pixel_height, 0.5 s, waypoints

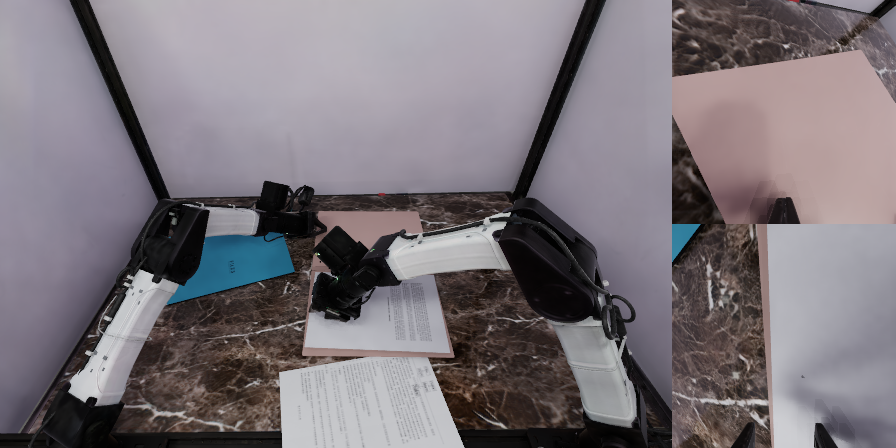R -49 623 455, -49 85 19, 85 51 -8, 35. L -54 642 751, 75 52 41, 66 -56 -50, 0. Camera 657, -2 64 77, 100 2 0

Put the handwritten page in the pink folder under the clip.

R338307092505498490501 L321235000486499508500
